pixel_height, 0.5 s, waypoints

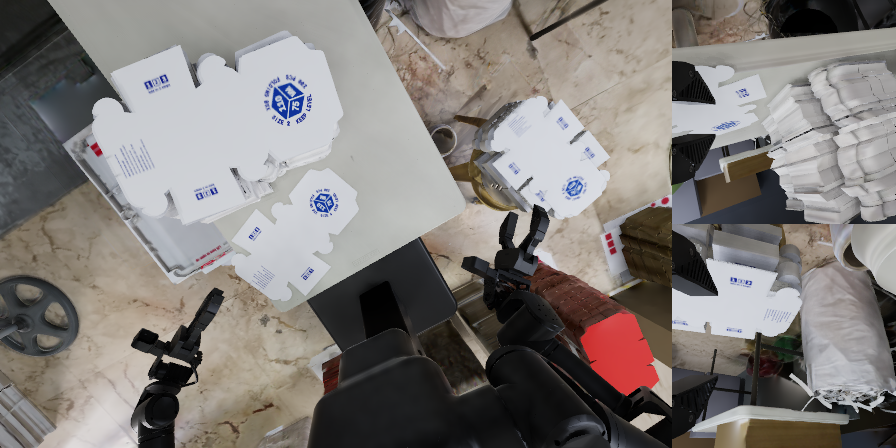R 501 776 -154, 35 46 82, 21 -89 41, 75. L -311 709 -368, 56 22 80, 38 -93 -1, 29. Camera 781, 0 97 -24, 100 0 0

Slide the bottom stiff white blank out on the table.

R526211006500500500499 L229296023504500495501
